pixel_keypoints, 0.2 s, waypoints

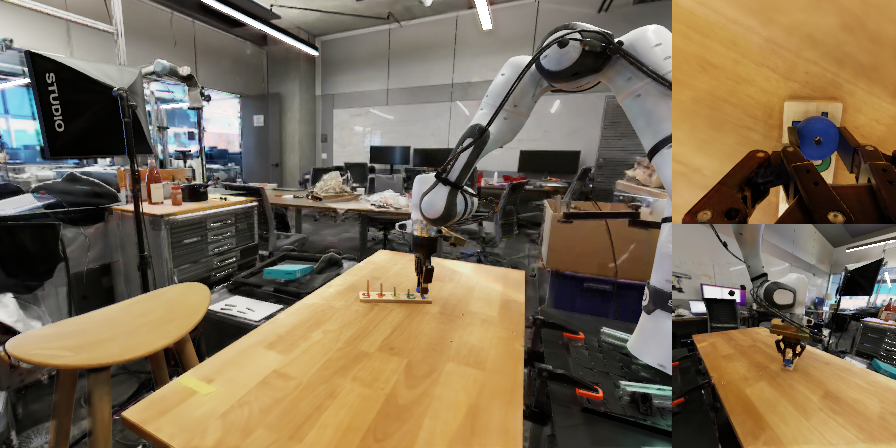R 262 194 1034, -1 98 19, -1 19 -98, 38. Camera 432, 1 -98 -20

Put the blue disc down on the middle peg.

R585525496582581477584585512
